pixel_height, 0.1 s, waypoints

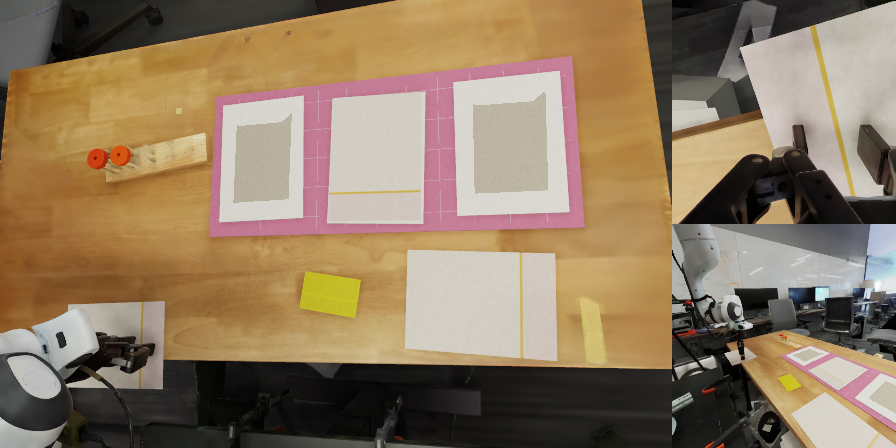R -543 691 -88, 4 100 -1, -97 4 24, 37. Camera 706, -26 95 16, 97 26 0

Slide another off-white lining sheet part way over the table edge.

R143351016499500499499
